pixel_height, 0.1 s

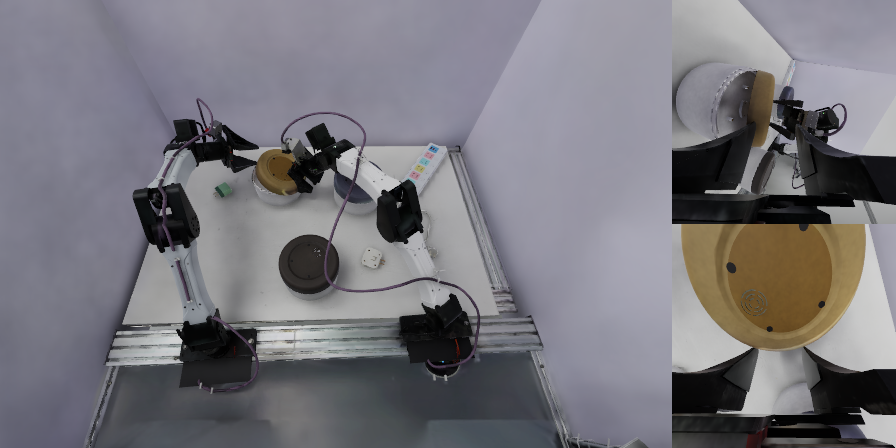R -100 770 625, -66 72 24, 33 -1 94, 70. L -263 685 667, 80 32 50, 29 -95 15, 64. Camera 857, 1 86 51, 100 -2 0

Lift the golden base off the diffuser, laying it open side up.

R304184079499499499499 L253156166495501500501
